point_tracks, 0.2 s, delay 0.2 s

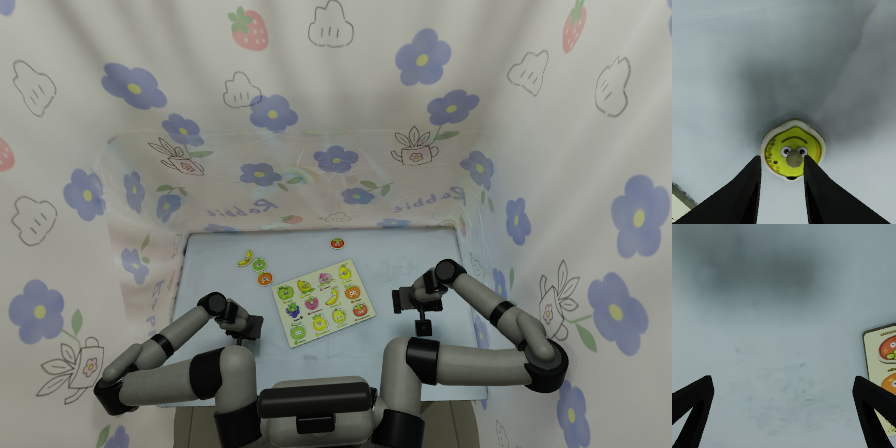R 232 250 1203, 2 51 86, -100 5 -1, 89. L -270 347 1274, 2 52 85, -99 -8 7, 26. Camera 1299, -2 -52 -85
0: (420.1, 293.2, 1.100)
1: (432.0, 306.7, 1.204)
2: (395.5, 308.8, 1.203)
10: (242.1, 322.1, 1.171)
11: (243.3, 333.2, 1.276)
12: (257.6, 334.5, 1.272)

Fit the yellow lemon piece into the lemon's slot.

0: (420.2, 293.1, 1.100)
1: (432.1, 306.7, 1.204)
2: (395.6, 308.7, 1.203)
10: (242.5, 321.7, 1.172)
11: (243.9, 332.8, 1.276)
12: (258.5, 334.2, 1.272)
